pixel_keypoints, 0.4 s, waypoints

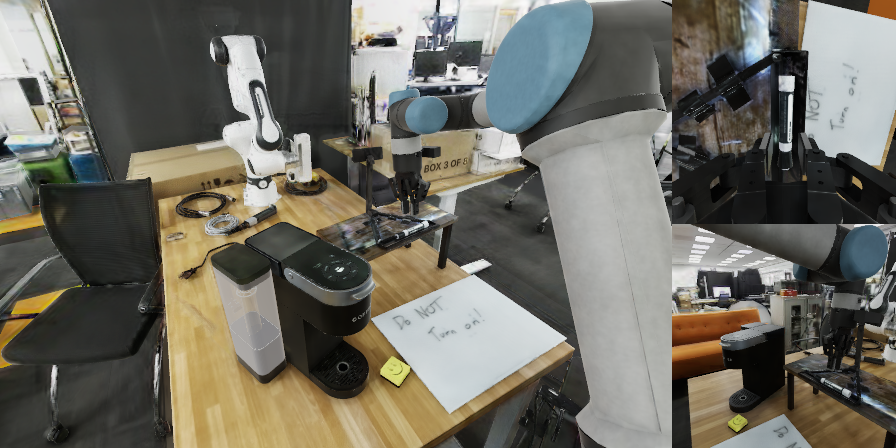R 203 -44 896, 13 93 35, 56 22 -80, 25. Camera 682, -3 -87 -49

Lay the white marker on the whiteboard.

R573440521568498523581505516
